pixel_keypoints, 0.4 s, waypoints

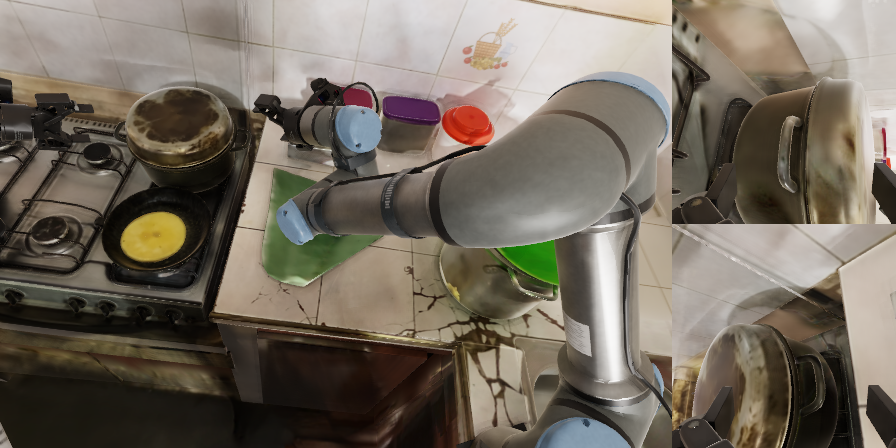R -151 -229 892, -63 -23 74, 56 53 64, 87. L -565 -231 913, 73 -15 67, 49 -56 -66, 87. Camera 751, 13 -56 -81

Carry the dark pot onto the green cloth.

R452393562408358550434406550 L194349500260325500256376500
